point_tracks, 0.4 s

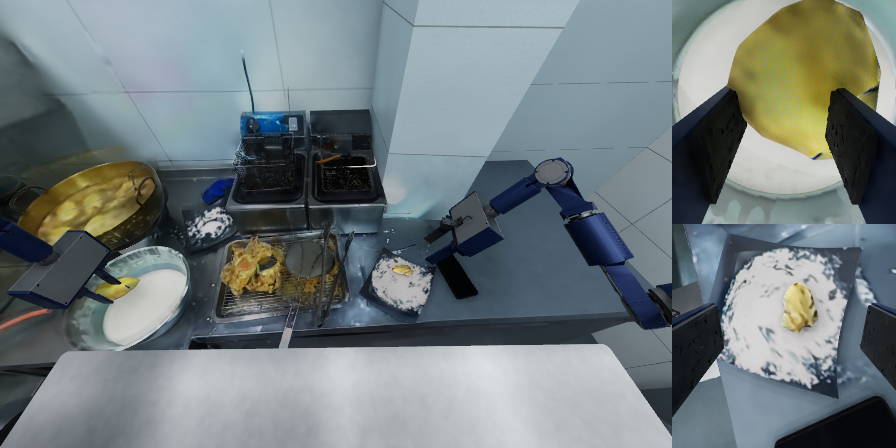R 271 70 648, -52 57 64, 25 -62 75, 76. L -605 183 615, 1 64 77, 2 -77 64, 40. Base. Head 0 50. Camera 713, 0 -64 -77
0: (469.0, 224.8, 0.571)
1: (432.5, 261.1, 0.613)
2: (430.3, 237.5, 0.684)
10: (71.1, 270.5, 0.523)
11: (118.0, 281.9, 0.634)
12: (103.7, 303.1, 0.596)
base: (0.000, 0.000, 0.000)
head: (0.000, 0.870)

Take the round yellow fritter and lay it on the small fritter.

0: (468.6, 225.3, 0.568)
1: (431.3, 261.5, 0.608)
2: (428.7, 237.1, 0.680)
10: (68.2, 268.7, 0.516)
11: (115.9, 281.0, 0.626)
12: (101.6, 301.7, 0.589)
head: (0.000, 0.868)
